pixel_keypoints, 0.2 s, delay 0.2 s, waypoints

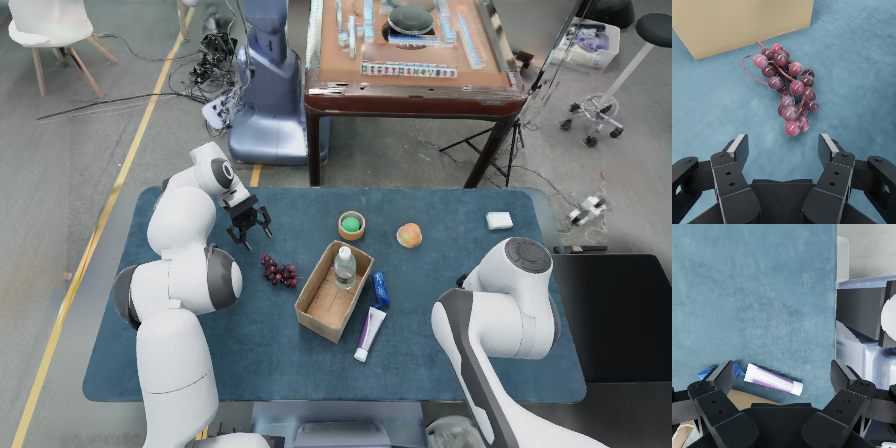R 277 214 846, -4 51 86, -8 85 -52, 85. L -243 52 1181, 40 82 42, -76 55 -35, 62. Camera 1136, 3 -50 -87

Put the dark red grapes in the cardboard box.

L399488487410544500434517492
